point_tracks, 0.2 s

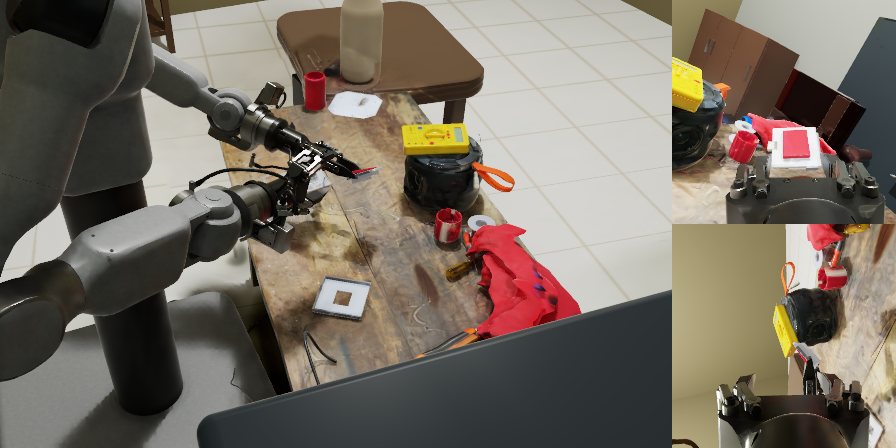R -8 -91 1248, 60 -32 73, -23 81 54, 73. L 39 -94 1365, 85 44 -27, -37 14 -92, 54. Camera 908, 0 -78 -62
0: (286.6, 191.6, 1.160)
1: (337.6, 148.2, 1.223)
2: (325.4, 193.8, 1.273)
10: (303.4, 148.2, 1.397)
11: (349.9, 175.8, 1.330)
12: (363.3, 172.9, 1.399)

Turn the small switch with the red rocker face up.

0: (286.7, 191.3, 1.159)
1: (337.9, 147.7, 1.221)
2: (325.6, 193.8, 1.272)
10: (303.3, 148.0, 1.398)
11: (353.6, 174.8, 1.349)
12: (359.6, 173.5, 1.380)
